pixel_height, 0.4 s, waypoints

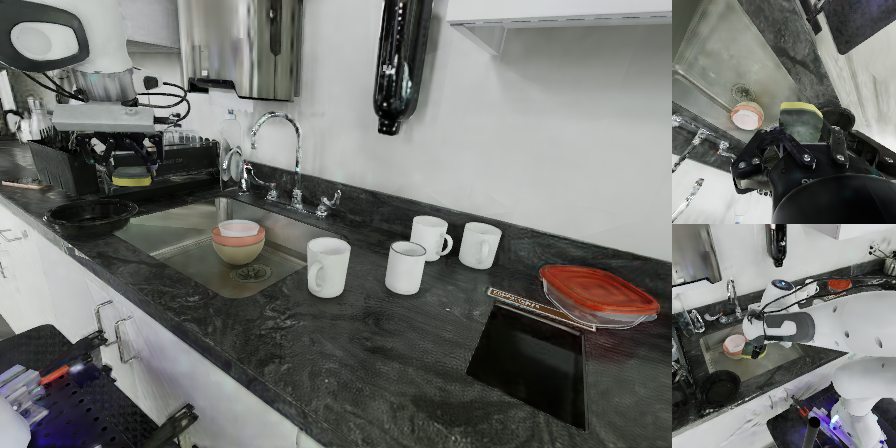R -402 184 666, -9 94 32, -95 2 -31, 63. Camera 493, 3 36 93, 100 -8 0

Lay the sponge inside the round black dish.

R092192239500495502460
